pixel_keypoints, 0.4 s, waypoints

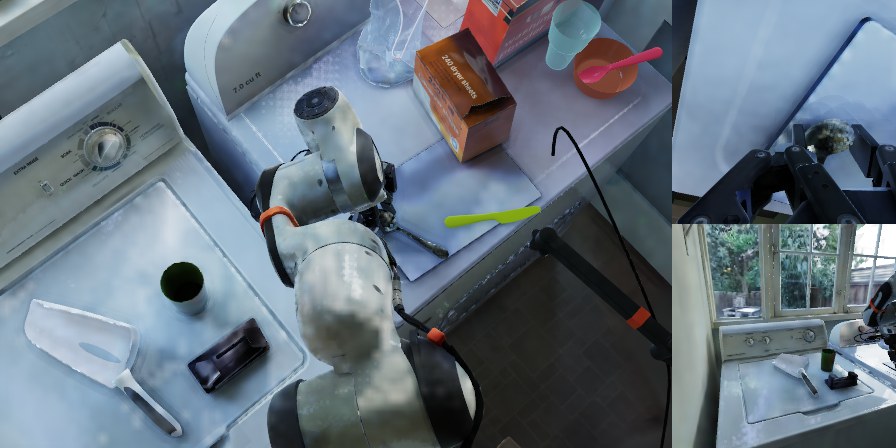R 85 -8 1353, 33 48 81, 46 -83 30, 35. Camera 1295, 0 -34 -94

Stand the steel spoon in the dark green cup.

R527420452547484459551470451
